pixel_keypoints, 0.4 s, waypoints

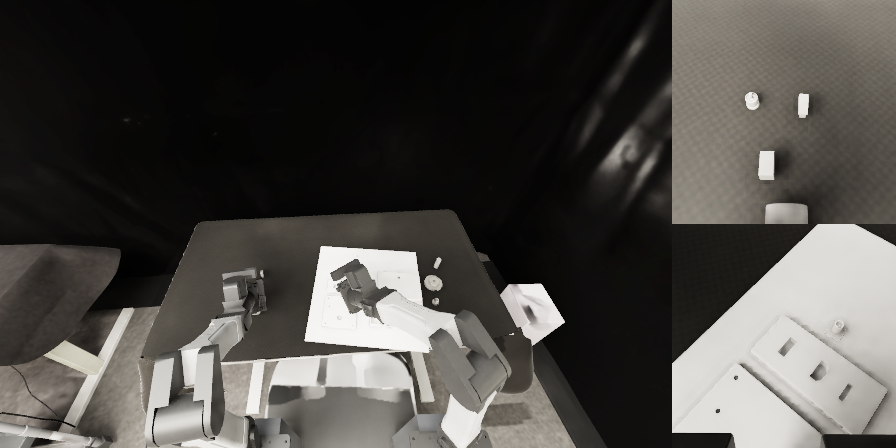R 46 264 889, -35 12 93, 84 -41 37, 10. L -277 261 902, -11 -12 99, 99 -12 10, 55. Camera 865, -2 -70 -72

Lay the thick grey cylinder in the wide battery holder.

R530629504511621505516616501 L412644507433618507407623506
